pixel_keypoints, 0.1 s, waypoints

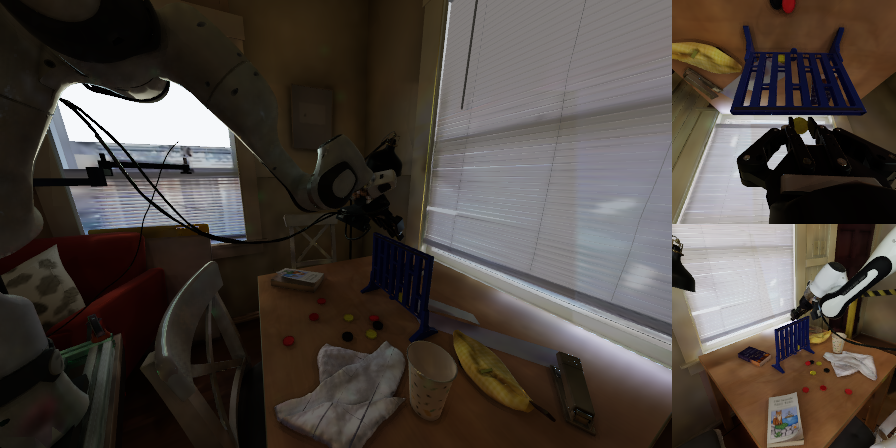R 189 34 618, 59 68 44, -41 -22 88, 30. Camera 453, 0 -97 -24

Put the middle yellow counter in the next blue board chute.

R542475502562518524557515480
